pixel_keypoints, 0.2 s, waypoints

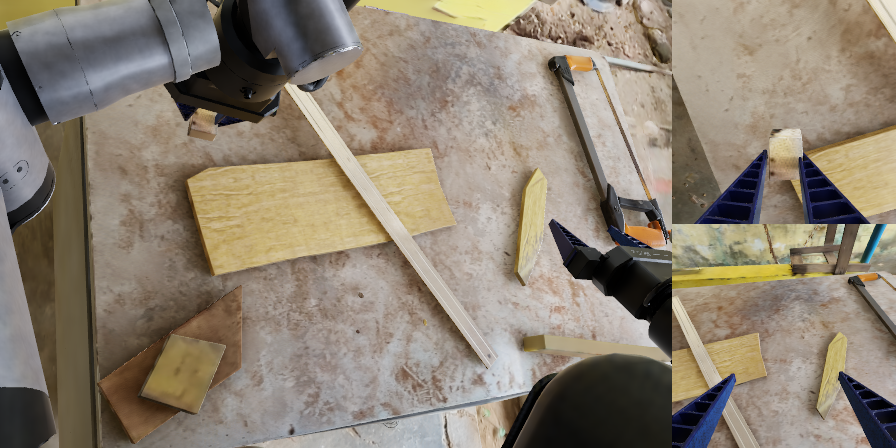R 317 5 773, -31 -61 73, 89 8 45, 103. L -159 -127 725, -45 15 88, 89 18 42, 32. Camera 706, 46 -31 -83

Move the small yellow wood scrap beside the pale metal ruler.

L465399520436441509422432530
